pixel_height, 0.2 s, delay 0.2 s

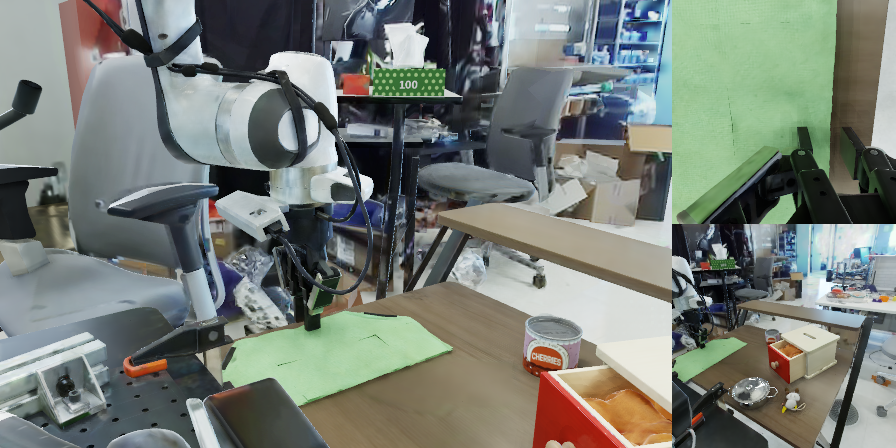R -41 344 722, 0 100 0, -54 1 84, 29. Camera 371, 0 28 96, 100 0 0

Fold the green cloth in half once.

R312253128500500501533
